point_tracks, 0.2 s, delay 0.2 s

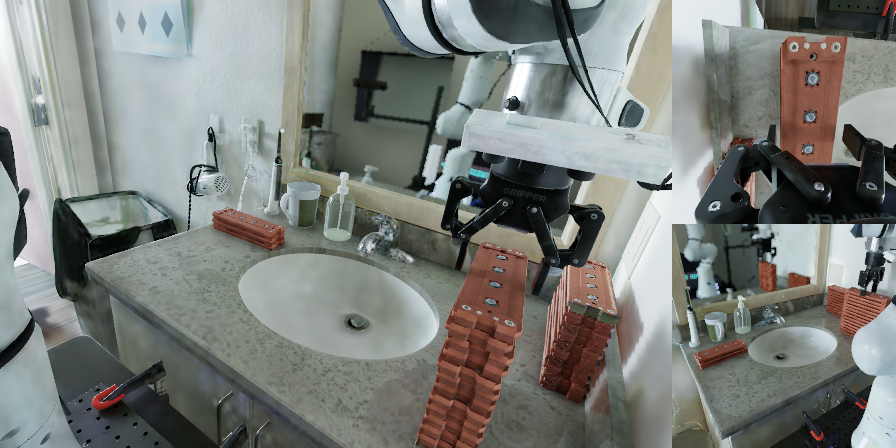R 181 60 399, -11 92 38, -87 -27 41, 77. Camera 401, 11 -92 -38
0: (529.7, 173.7, 0.354)
1: (543.8, 291.9, 0.379)
2: (453.1, 263.3, 0.419)

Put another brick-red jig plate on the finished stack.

0: (490.3, 123.8, 0.377)
1: (511.2, 239.4, 0.401)
2: (419.2, 215.1, 0.444)
